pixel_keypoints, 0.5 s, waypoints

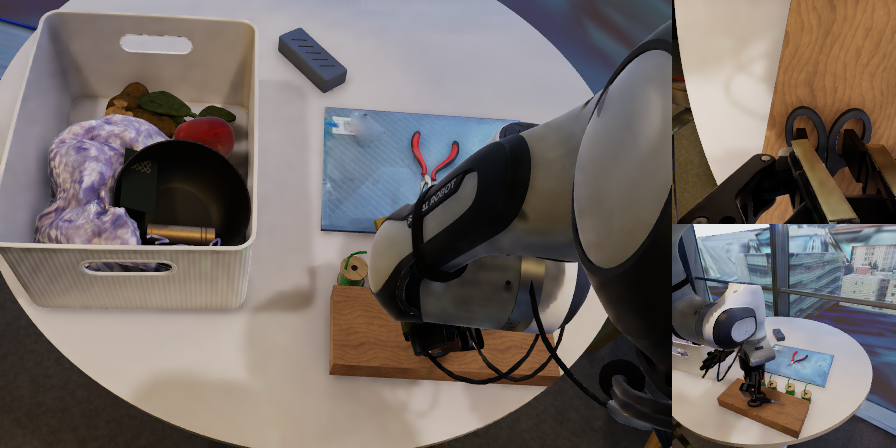R 127 130 885, -14 57 81, -18 -82 55, 28. Camera 847, 13 -55 -83

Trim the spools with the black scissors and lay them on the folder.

R627583503605676506596629503
